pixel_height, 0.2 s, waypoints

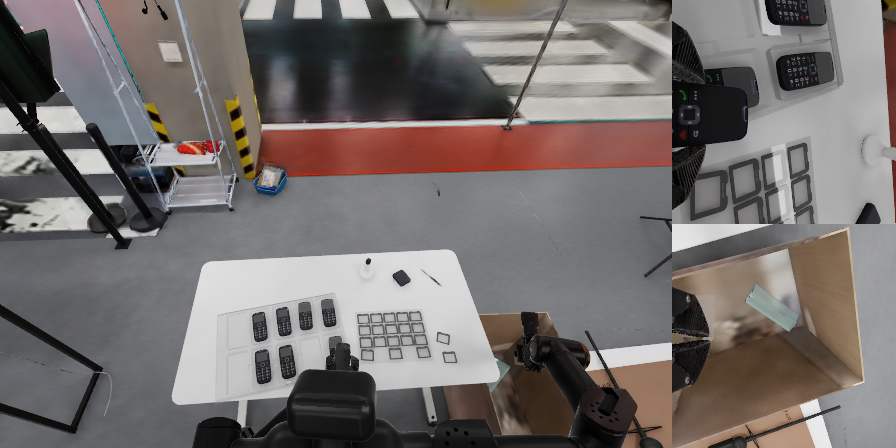R 696 1199 396, 41 88 21, 90 -36 -26, 3. L 34 1217 408, 6 70 71, 100 -1 -7, 54. Camera 1279, 1 76 65, 100 -1 0

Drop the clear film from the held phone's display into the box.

R540361076501502498513 L343357062500500500476
